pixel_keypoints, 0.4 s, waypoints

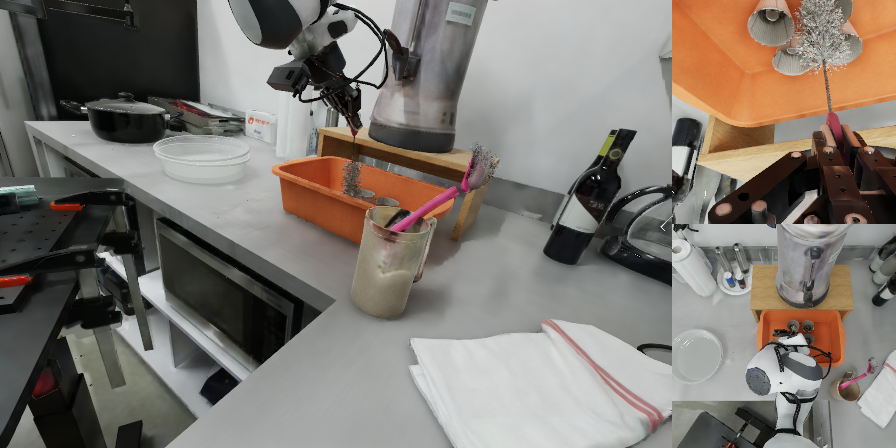R 42 -217 645, 47 62 63, -49 -42 77, 9. Camera 299, 14 -90 -42

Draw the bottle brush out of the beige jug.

R494294522522368529517366518
